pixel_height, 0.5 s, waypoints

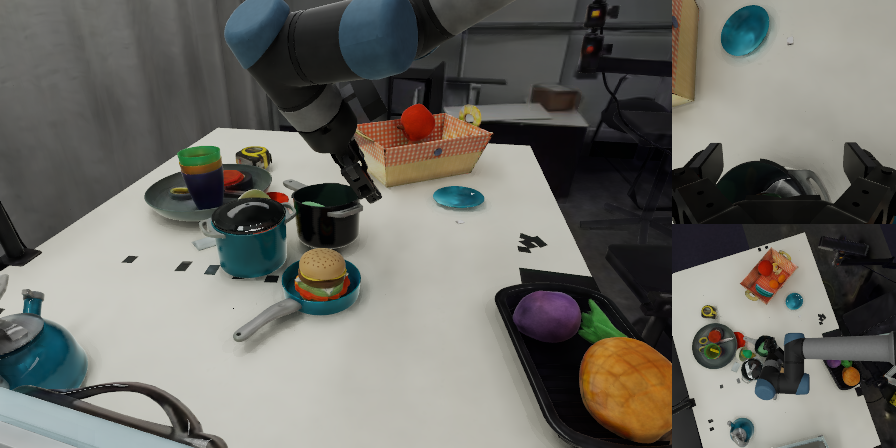R 43 270 633, 45 79 43, 24 36 -90, 85. Camera 403, -1 49 87, 100 1 0

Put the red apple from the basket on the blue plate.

R388117151514537522499
